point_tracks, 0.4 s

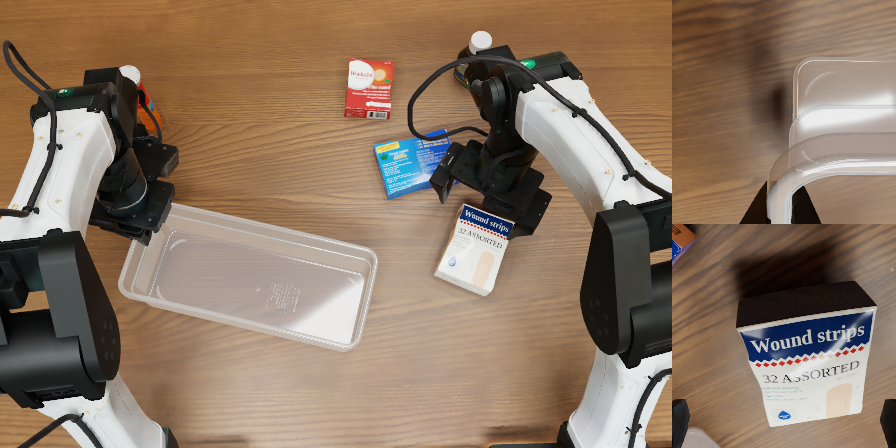R 190 -14 892, -8 51 85, 86 47 -21, 97. L -256 13 881, -3 50 87, 97 22 -9, 9. Camera 923, 0 -33 -94
0: (504.7, 159.6, 0.789)
1: (439.5, 193.0, 0.904)
2: (518.3, 234.2, 0.880)
10: (119.0, 183.3, 0.777)
11: (151.9, 236.2, 0.879)
12: (131.3, 231.4, 0.882)

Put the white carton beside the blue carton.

0: (515.2, 163.8, 0.787)
1: (444.3, 202.6, 0.895)
2: (527.3, 237.9, 0.878)
10: (119.0, 183.3, 0.777)
11: (148.8, 235.4, 0.880)
12: (134.4, 232.1, 0.882)
